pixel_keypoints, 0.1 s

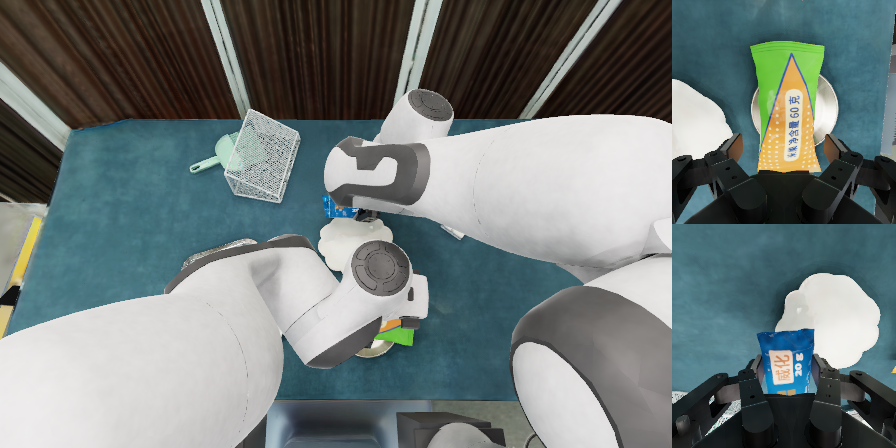R 51 -43 822, -25 39 89, 1 92 -40, 47. L 55 168 738, 1 36 93, -7 93 -36, 85. Camera 843, 0 -39 -92

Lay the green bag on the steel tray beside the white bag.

R543428492523454489524485497 L537614499531671500532590499
